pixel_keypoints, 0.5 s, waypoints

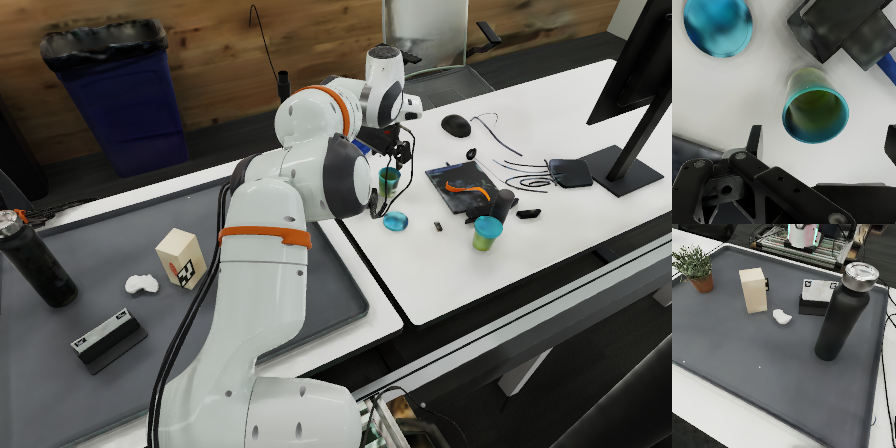R 143 -175 1210, 11 60 79, -68 -54 50, 88. Camera 892, 0 -68 -73

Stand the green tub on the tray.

R552385554566443552540416549
